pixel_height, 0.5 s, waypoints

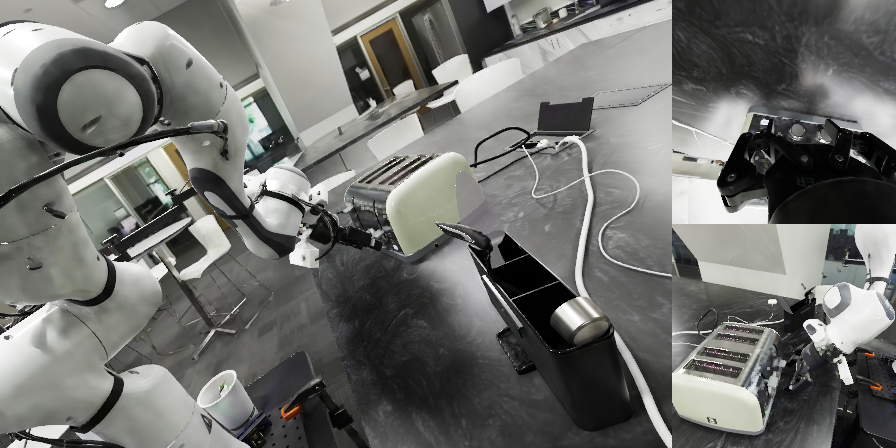R -92 355 816, 53 82 22, -52 11 85, 87. Camera 407, -16 30 94, 88 47 0

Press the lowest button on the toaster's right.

R377250042500500500501
